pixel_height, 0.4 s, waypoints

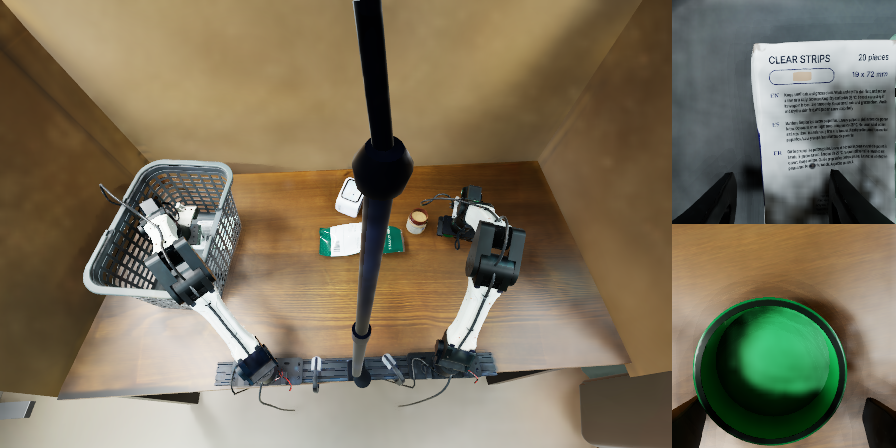R 396 976 566, 4 96 26, 98 1 -20, 88. L -506 939 539, 4 92 39, 100 -3 -3, 45. Camera 993, -2 85 53, 100 2 0

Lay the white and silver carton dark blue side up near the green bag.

R451234017500500500501 L193237081505502501541
